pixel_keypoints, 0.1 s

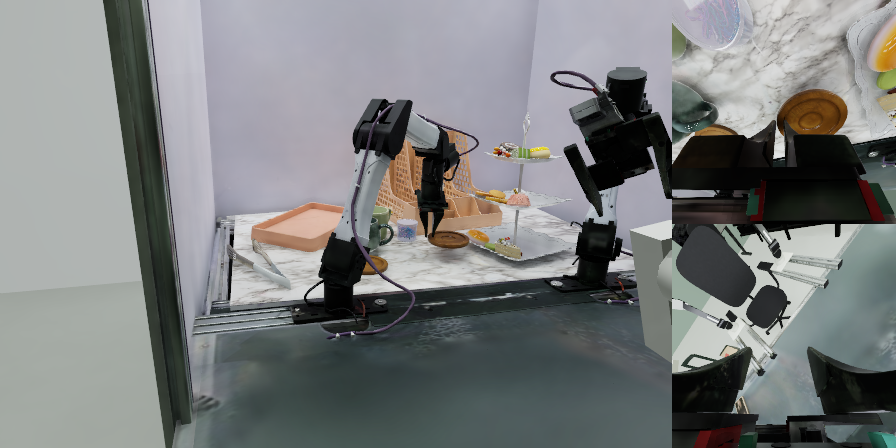R 450 -41 720, -39 58 -71, -73 28 63, 88. L 256 20 1286, 4 86 51, 99 3 -12, 12. Camera 478, 0 -95 -30

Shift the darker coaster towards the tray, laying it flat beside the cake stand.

R788403500833442500754475500 L589447521588504522581505517
